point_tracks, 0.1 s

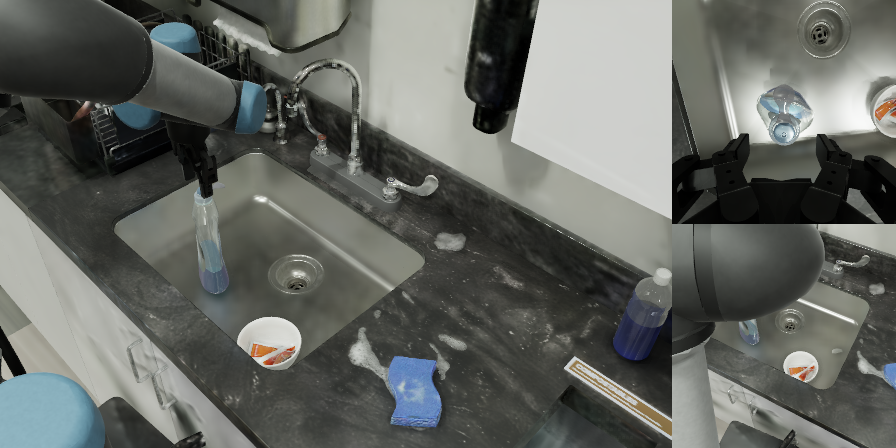R -259 -79 1281, 0 75 66, 60 53 -60, 60. Camera 903, 0 -75 -66
0: (188.8, 127.5, 1.202)
1: (187.6, 171.4, 1.305)
2: (208.1, 192.4, 1.257)

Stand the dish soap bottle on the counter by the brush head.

0: (192.4, 132.9, 1.212)
1: (190.4, 176.2, 1.315)
2: (211.9, 196.8, 1.268)
